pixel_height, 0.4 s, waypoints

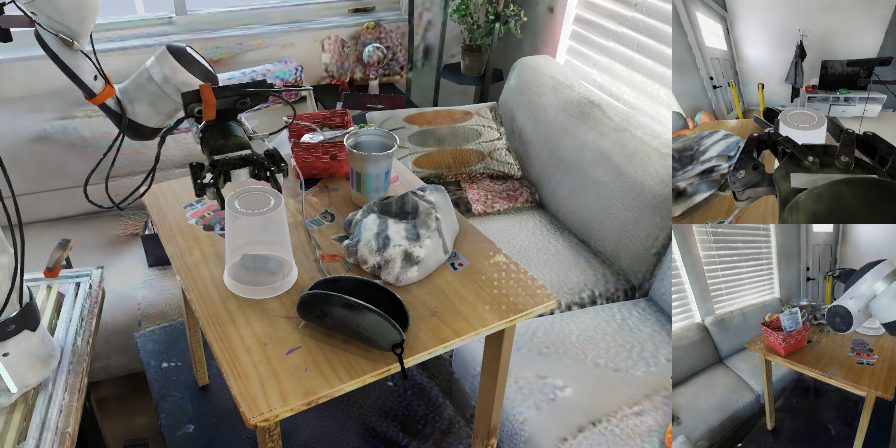R -124 511 779, 38 10 -92, -93 1 -38, 83. Camera 647, 0 58 81, 100 0 0

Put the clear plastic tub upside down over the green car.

R251202131502499500477
